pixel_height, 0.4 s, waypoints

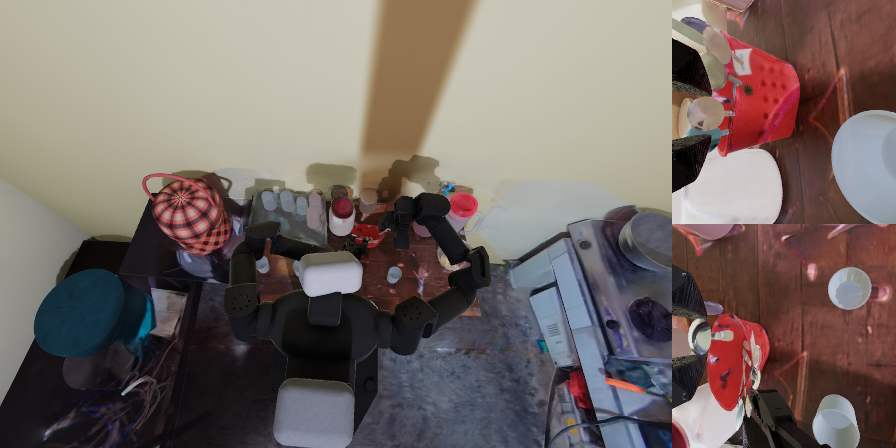R 232 1148 588, -8 98 20, -100 -8 -1, 30. L 124 1259 593, 25 69 68, -96 8 27, 34. Camera 1411, 2 88 47, 100 -2 0

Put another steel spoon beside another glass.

R387230262500500500495 L359239145500500500501
